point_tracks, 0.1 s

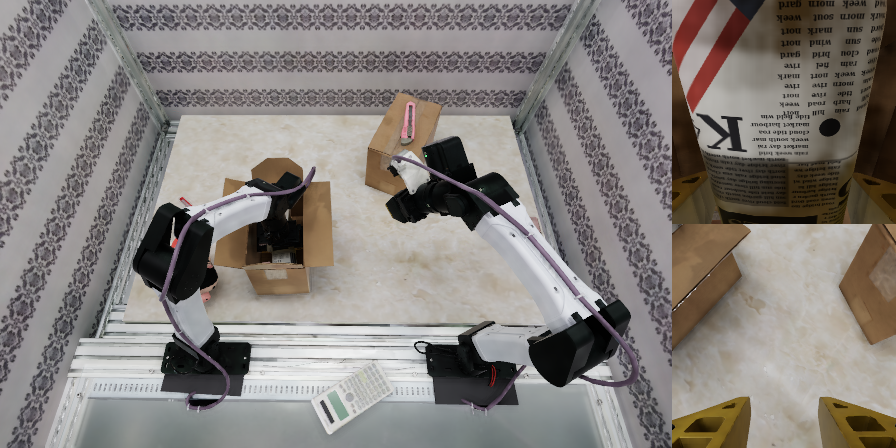R 137 -51 820, -41 -2 91, 76 -56 33, 34. L -138 61 1001, 3 48 88, 99 -10 2, 62. Camera 934, -1 -50 -87
0: (436.7, 197.6, 0.711)
1: (391.3, 207.2, 0.811)
2: (409.0, 193.5, 0.829)
10: (275.5, 225.2, 0.896)
11: (298.9, 245.7, 1.002)
12: (267.5, 248.9, 1.000)

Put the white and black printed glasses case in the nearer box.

0: (436.6, 197.5, 0.711)
1: (391.3, 207.2, 0.811)
2: (409.0, 193.4, 0.829)
10: (276.8, 227.8, 0.901)
11: (301.9, 249.5, 1.005)
12: (264.7, 252.6, 1.002)
